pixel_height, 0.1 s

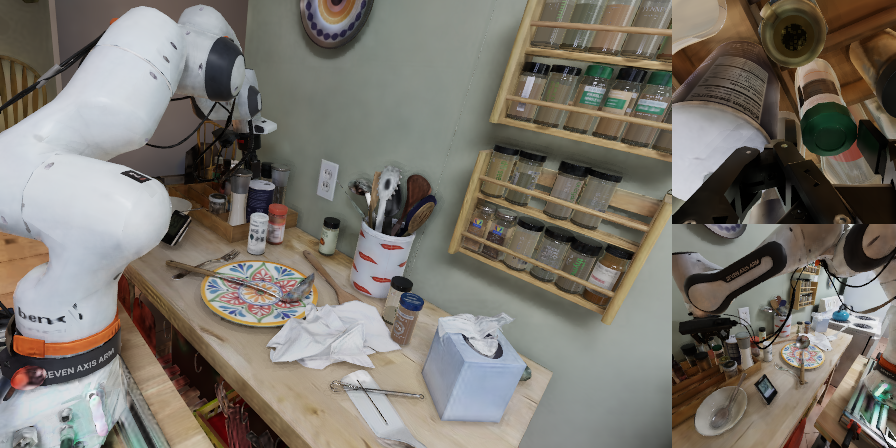R -201 396 1200, 18 98 8, -43 1 90, 49. Camera 523, 7 38 92, 98 -18 0

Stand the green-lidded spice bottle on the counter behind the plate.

R254183125501499499501
